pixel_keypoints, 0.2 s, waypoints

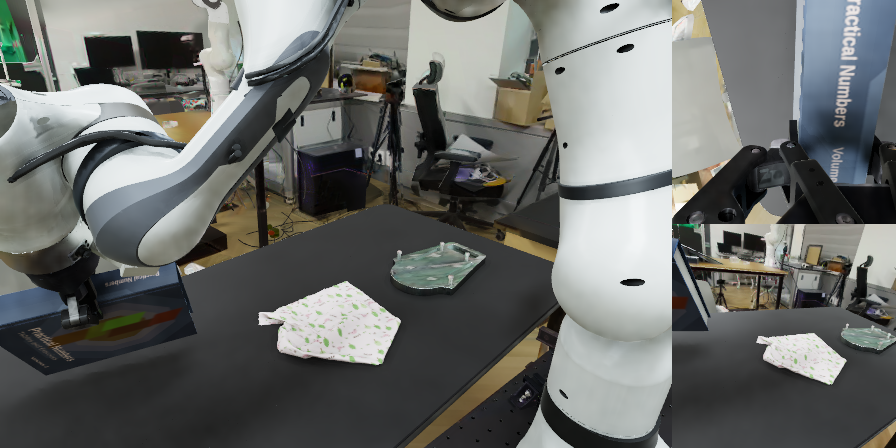R -333 103 605, -19 52 83, 33 83 -44, 44. Camera 580, 0 -91 -41

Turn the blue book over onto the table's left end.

R193544465219575461221601496
